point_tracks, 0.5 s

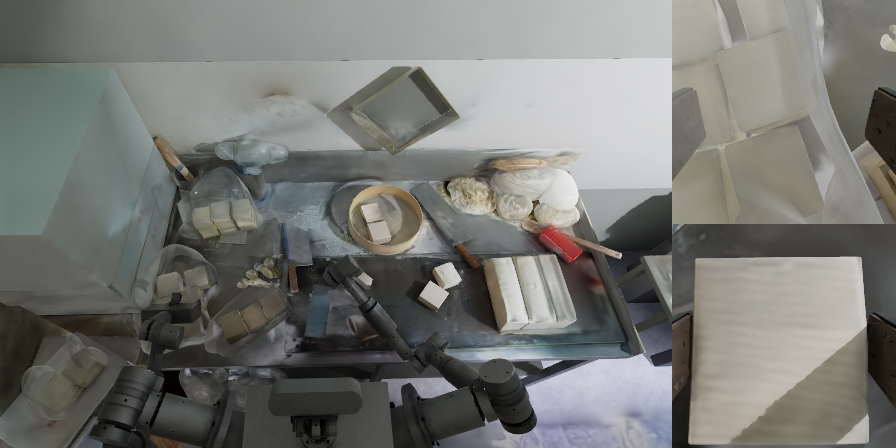R 80 208 1430, 33 15 93, 73 58 -35, 77. L -503 268 1299, -5 -2 100, 100 -3 4, 78. Camera 1400, 1 -52 -85
0: (348.1, 280.0, 1.318)
1: (348.0, 272.3, 1.447)
2: (367.9, 289.0, 1.413)
10: (172.1, 313.4, 1.179)
11: (200.4, 303.7, 1.301)
12: (170.7, 304.8, 1.297)

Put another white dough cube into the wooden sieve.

0: (348.0, 280.7, 1.324)
1: (348.0, 273.0, 1.453)
2: (367.9, 289.8, 1.418)
10: (172.0, 313.4, 1.179)
11: (200.4, 303.7, 1.301)
12: (170.7, 304.8, 1.297)
